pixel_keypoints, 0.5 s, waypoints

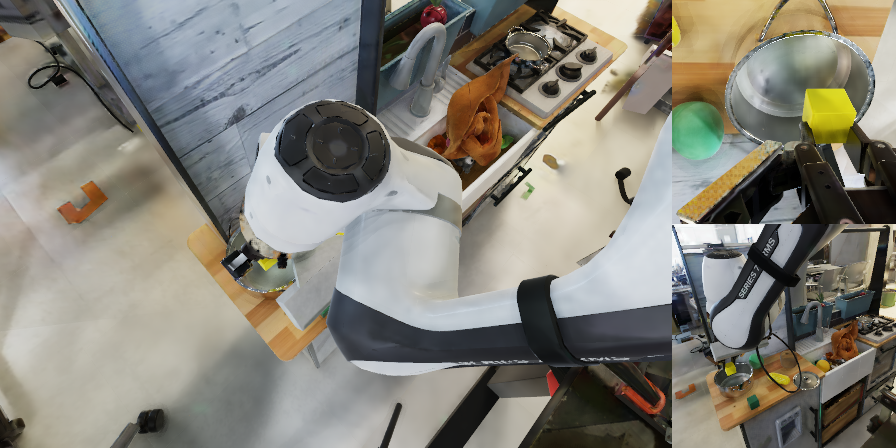R -109 35 537, -33 24 91, -68 61 -40, 30. Camera 616, 0 -45 -90

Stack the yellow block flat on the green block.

R512584481489588476482604499
